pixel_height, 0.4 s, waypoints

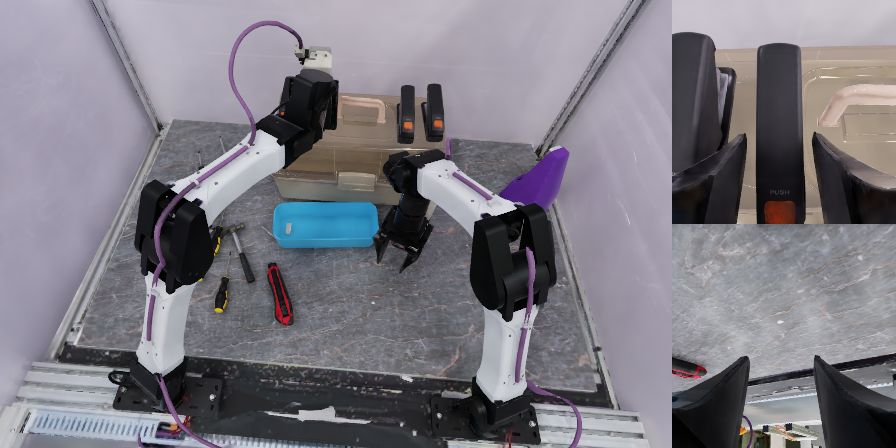R 134 766 412, -7 99 -13, 87 -1 -49, 48. L -35 589 698, 7 31 95, 100 1 -7, 46. Camera 854, 1 83 55, 100 -1 0

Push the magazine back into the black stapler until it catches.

R392261088500500500505 L314104294498499501501
